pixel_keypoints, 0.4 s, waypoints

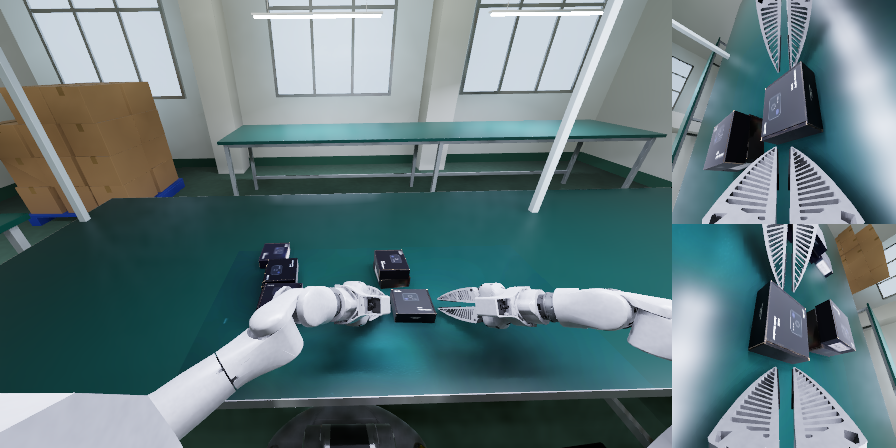R 299 221 751, -53 22 82, -1 -97 25, 17. L 128 218 756, 57 21 79, -1 97 -25, 14. Base. Camera 599, -1 -87 -50

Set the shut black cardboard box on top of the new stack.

R643621514601630509599605511 L530621509552631505550607508 B499500500
